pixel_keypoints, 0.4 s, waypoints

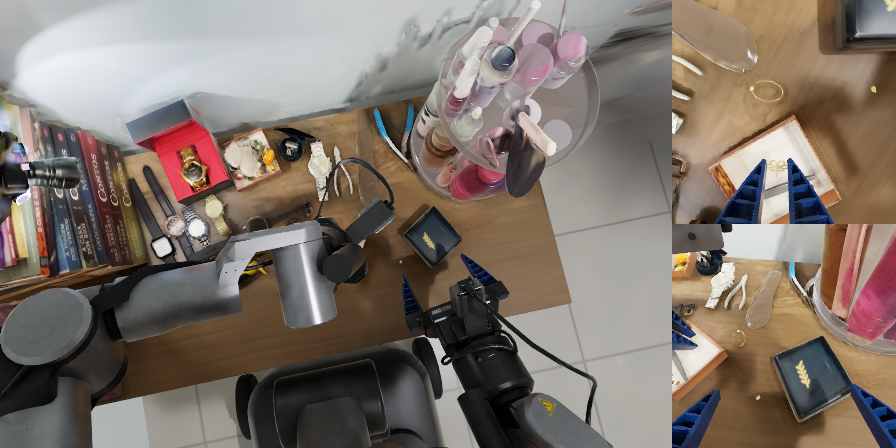R 168 81 750, -27 -68 69, 94 -34 2, 101. L 18 39 812, 23 -9 97, 67 74 -9, 16. Camera 862, 0 -12 -99

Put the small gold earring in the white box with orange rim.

L494549507513539507506527505
